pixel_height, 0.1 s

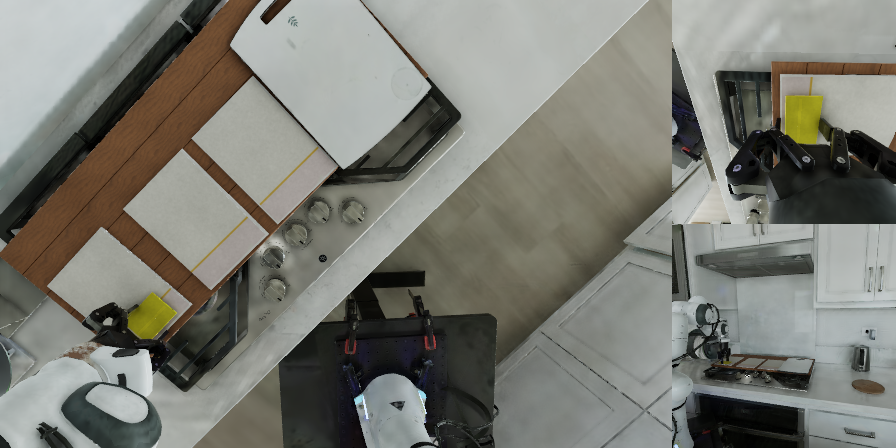R -320 686 -293, 2 100 -3, -72 3 70, 67. Camera 759, 4 99 -16, 100 -4 0

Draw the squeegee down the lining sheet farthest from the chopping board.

R153323072502500501501
